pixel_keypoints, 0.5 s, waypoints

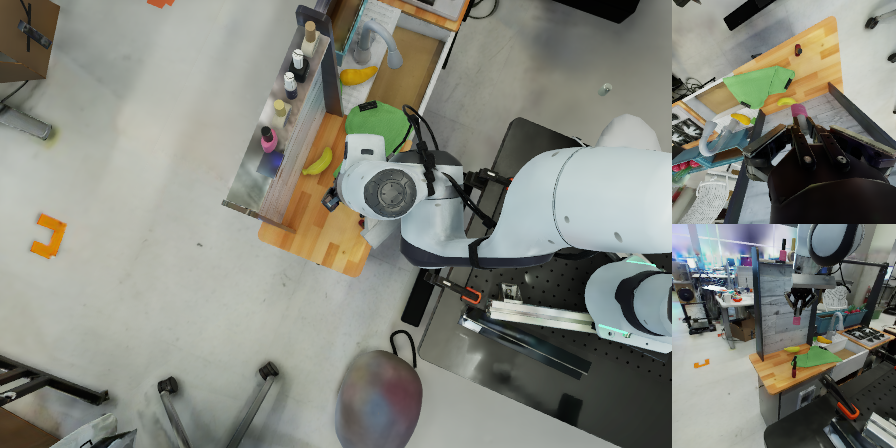R 14 -88 988, -18 -13 97, -72 70 -4, 16. Camera 1259, 0 -5 -100

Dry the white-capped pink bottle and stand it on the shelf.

R499443337483442356480458356
